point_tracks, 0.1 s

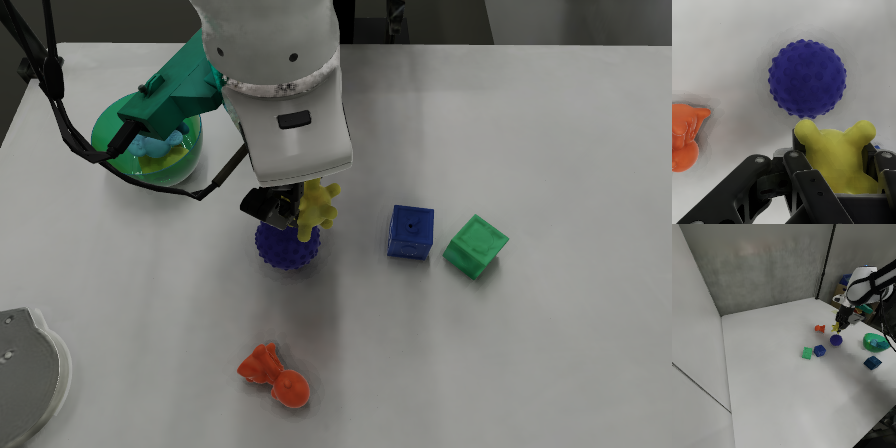R -38 -22 469, 1 46 89, 49 -78 39, 38. Camera 556, 0 -46 -89
0: (289.5, 132.0, 0.363)
1: (287.2, 224.3, 0.458)
2: (315.2, 183.8, 0.481)

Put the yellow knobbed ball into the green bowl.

0: (244.5, 87.9, 0.361)
1: (264.2, 175.3, 0.465)
2: (276.0, 162.1, 0.472)
